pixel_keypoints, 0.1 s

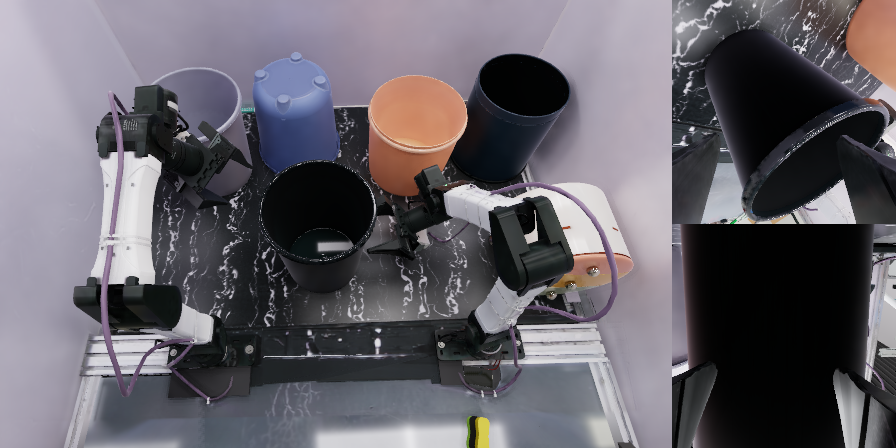R 82 21 914, -83 40 38, 20 86 -47, 88. L -211 -88 772, 33 7 94, 59 -79 -15, 86. Camera 937, -1 -47 -88

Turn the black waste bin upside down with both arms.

R579482498529486496539541500 L353426551411412535389485526
